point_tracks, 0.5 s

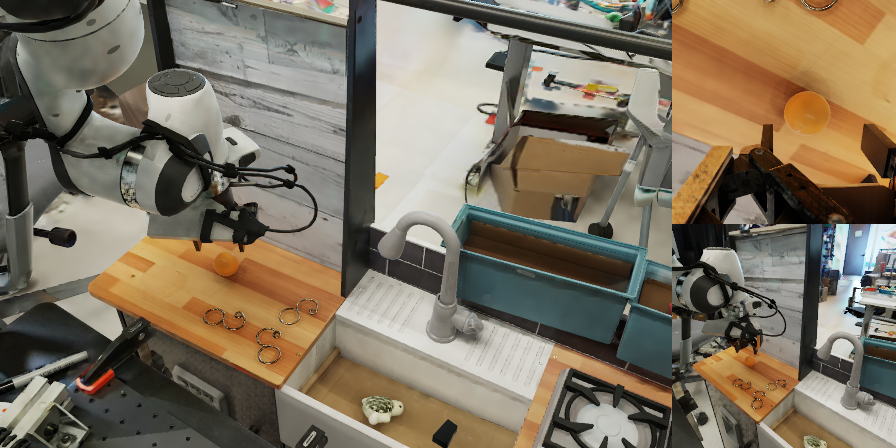R -190 35 1035, 1 61 79, -100 -2 3, 68. Camera 882, 0 -76 -65
0: (208.2, 198.6, 0.939)
1: (247.4, 246.0, 1.033)
2: (193.9, 244.9, 1.036)

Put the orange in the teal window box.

0: (210.7, 200.1, 0.947)
1: (248.7, 247.3, 1.040)
2: (196.1, 245.7, 1.043)
